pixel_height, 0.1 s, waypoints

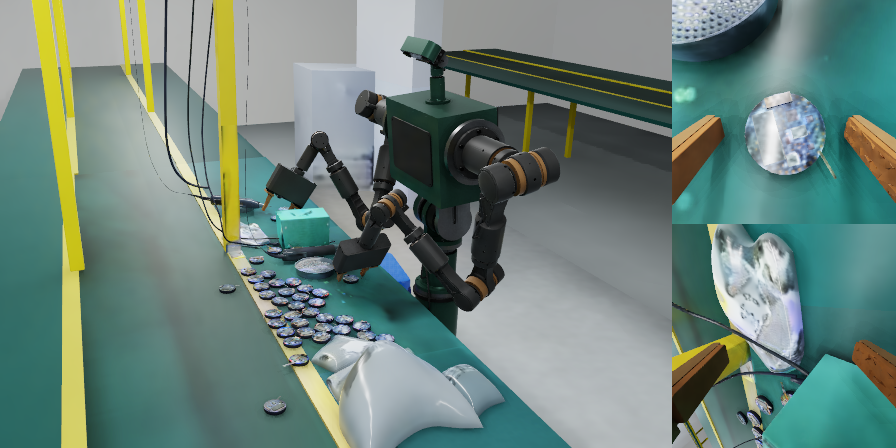R -200 750 2165, -52 83 -19, 79 55 27, 72. L 43 811 1804, -25 83 50, 89 -1 45, 66. Camera 832, 0 34 94, 100 0 0

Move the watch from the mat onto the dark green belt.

R275212082500500500499 L351275019499502500501
